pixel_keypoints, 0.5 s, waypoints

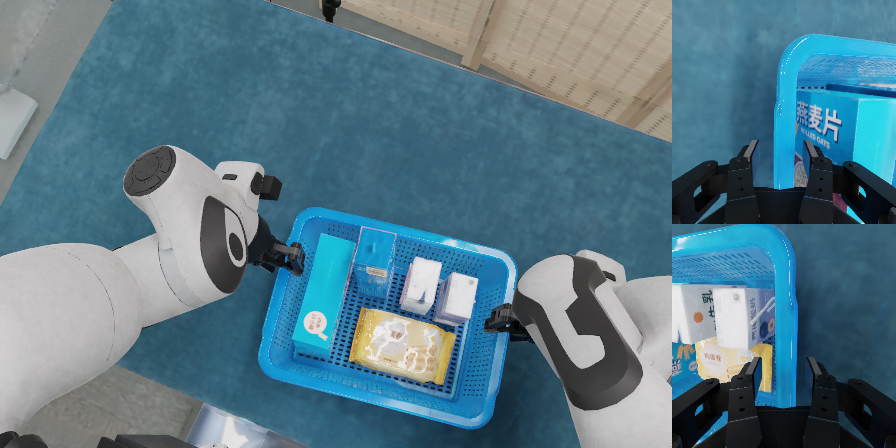R 249 154 976, -40 20 90, 89 34 32, 40. L -82 62 1009, 37 37 85, 90 9 -43, 40. Camera 1090, 0 -30 -95

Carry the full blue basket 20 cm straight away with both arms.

R725651500663655507675661494 L410514498455558506444556489
